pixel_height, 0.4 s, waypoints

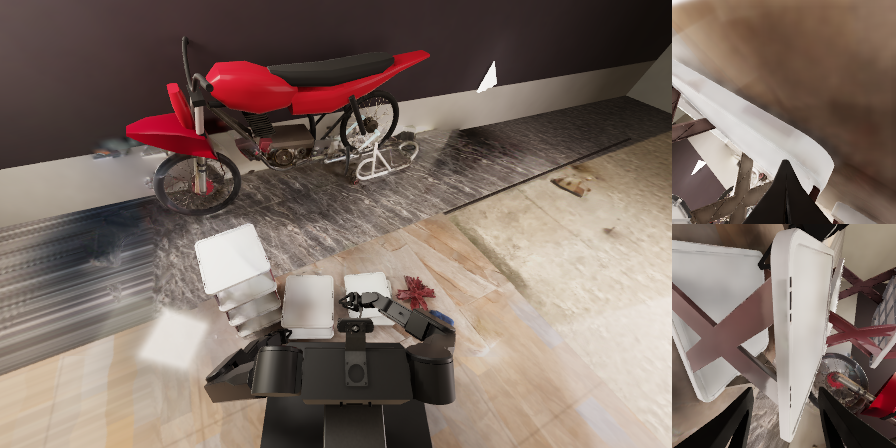R 59 1219 503, -92 39 4, -39 -92 -3, 49. L -211 1393 416, 56 67 49, -80 59 11, 0. Camera 1420, 2 77 64, 100 -2 0

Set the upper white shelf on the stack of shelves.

R334305181498502519493 L290333025499500501501
